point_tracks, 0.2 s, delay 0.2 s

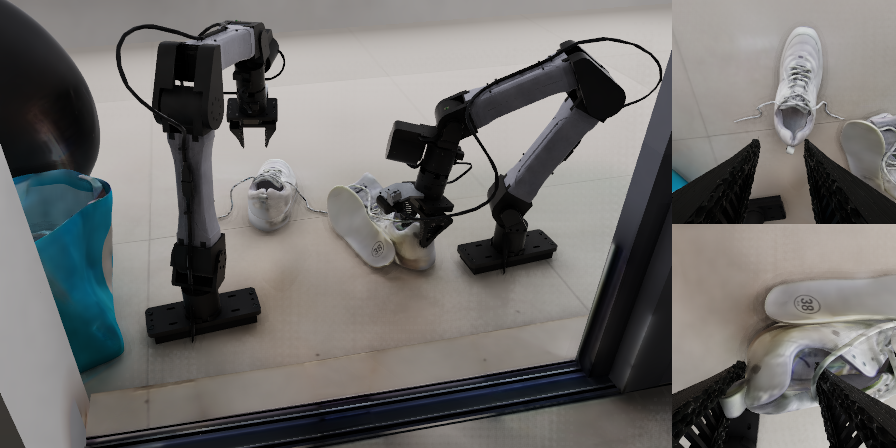R 161 16 1235, -20 85 49, -41 -52 75, 73. L -174 -176 1309, -5 67 74, 100 -2 8, 48. Camera 778, 0 -82 -57
0: (432.3, 179.0, 1.176)
1: (427.9, 244.7, 1.200)
2: (404.5, 220.0, 1.269)
10: (251.6, 94.7, 1.221)
11: (270.5, 141.2, 1.312)
12: (238.4, 141.4, 1.307)

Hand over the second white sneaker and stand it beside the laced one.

0: (432.2, 178.9, 1.176)
1: (422.1, 238.7, 1.216)
2: (409.4, 225.1, 1.254)
10: (251.6, 94.7, 1.221)
11: (270.6, 141.2, 1.312)
12: (238.3, 141.4, 1.307)
